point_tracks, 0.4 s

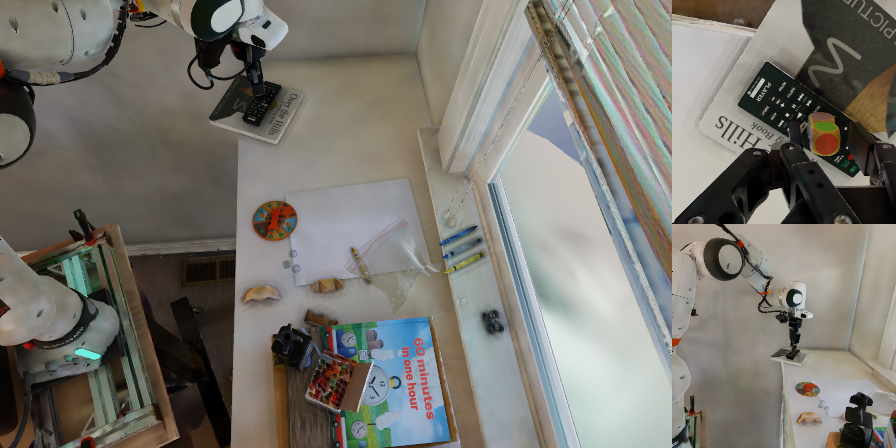R -182 -313 1033, -1 46 89, -24 -87 44, 40. Camera 850, 1 -46 -89
0: (249.2, 48.0, 0.926)
1: (259.8, 99.2, 1.020)
2: (255.8, 80.3, 1.046)

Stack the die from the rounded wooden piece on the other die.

0: (245.1, 25.3, 0.879)
1: (258.4, 88.4, 0.963)
2: (250.9, 55.7, 1.008)
